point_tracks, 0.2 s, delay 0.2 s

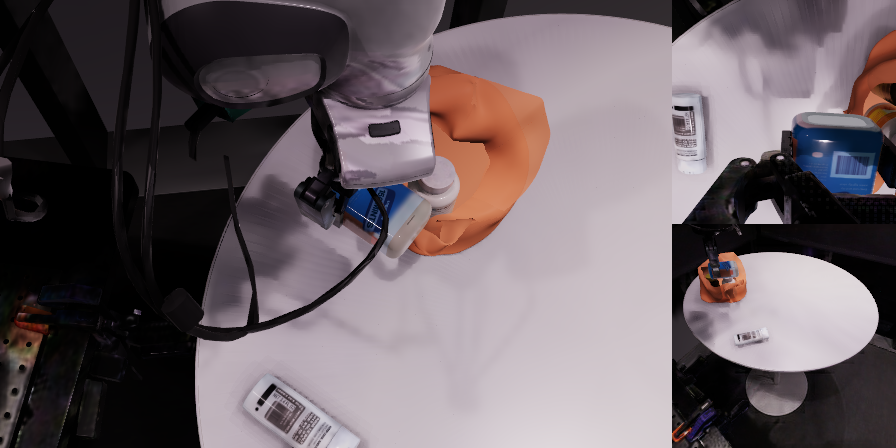R 15 -30 697, -2 42 91, 57 -74 35, 60. Camera 801, 0 -41 -91
0: (359.0, 120.7, 0.588)
1: (327.3, 223.2, 0.683)
2: (376.2, 160.3, 0.711)

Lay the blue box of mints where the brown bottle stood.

0: (311.4, 193.9, 0.622)
1: (303.8, 265.7, 0.725)
2: (326.3, 233.6, 0.739)
